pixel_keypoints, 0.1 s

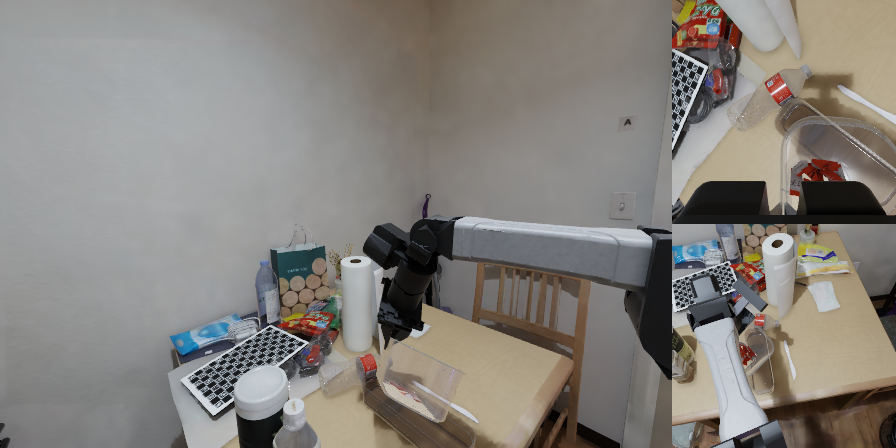R 100 234 520, -11 77 63, 95 27 -16, 1. Camera 525, -4 -99 -14

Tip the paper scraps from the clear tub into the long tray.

R560620526537676505544682503
